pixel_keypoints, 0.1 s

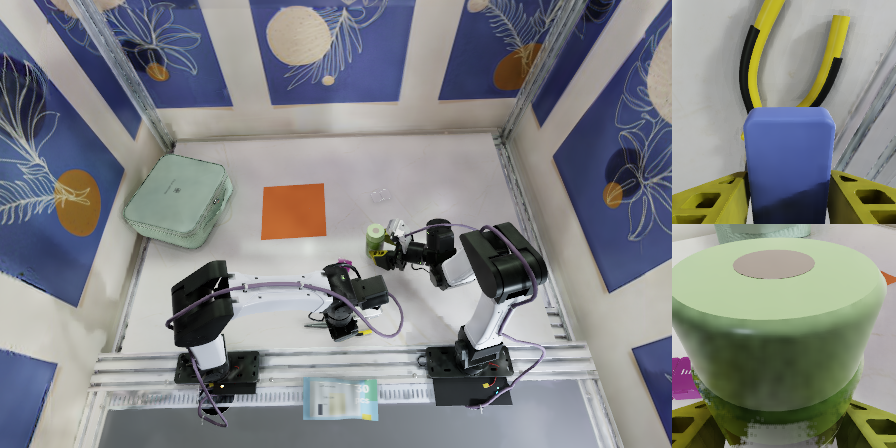R 109 59 1004, -88 -15 45, 40 -75 52, 50. L 9 245 900, 2 49 87, 36 81 -47, 36. Camera 959, -3 -51 -86

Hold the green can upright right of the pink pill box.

R600560482553573466555541463 L479592525489629524482603520
